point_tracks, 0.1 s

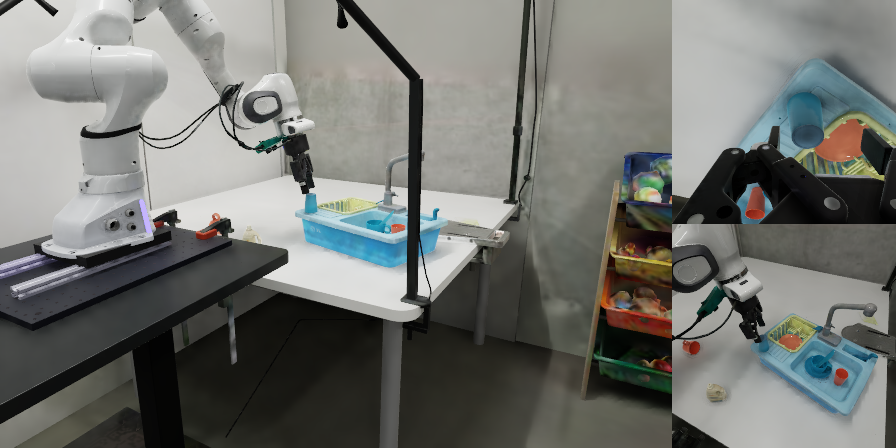R -83 -103 1449, 26 94 23, 17 -28 95, 75. Camera 468, 0 -96 -28
0: (297.5, 151.0, 1.421)
1: (305.0, 193.2, 1.404)
2: (311.9, 186.5, 1.494)

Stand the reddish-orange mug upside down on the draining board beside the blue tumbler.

0: (270.7, 152.8, 1.437)
1: (280.2, 193.5, 1.414)
2: (290.7, 187.1, 1.502)
